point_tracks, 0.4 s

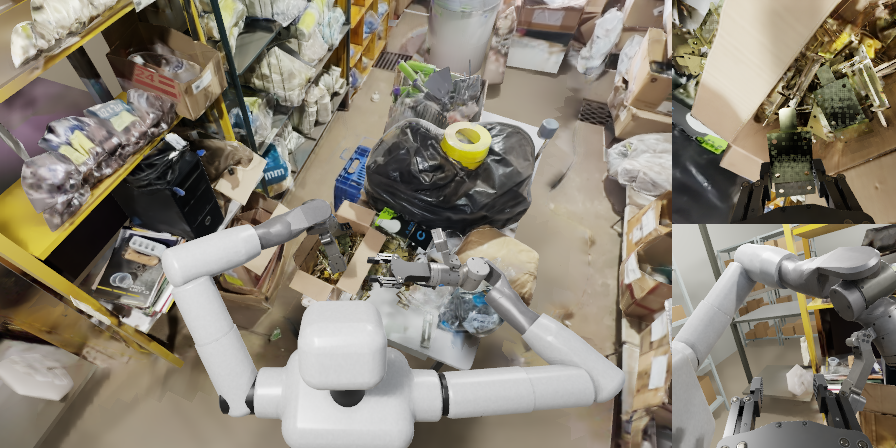R 91 111 937, -99 -7 -12, -3 -72 69, 48. L 17 33 1208, 27 21 94, -93 29 21, 40. Camera 1185, -1 -56 -83
0: (420.9, 272.2, 0.951)
1: (374.8, 281.0, 0.914)
2: (372.1, 258.4, 0.961)
10: (330.4, 226.7, 1.095)
11: (332.6, 237.1, 1.214)
12: (350.4, 231.7, 1.202)

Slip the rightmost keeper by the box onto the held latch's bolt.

0: (420.9, 272.2, 0.951)
1: (374.7, 280.9, 0.914)
2: (372.1, 258.4, 0.961)
10: (339.7, 227.7, 1.097)
11: (334.7, 239.6, 1.210)
12: (340.6, 237.4, 1.213)
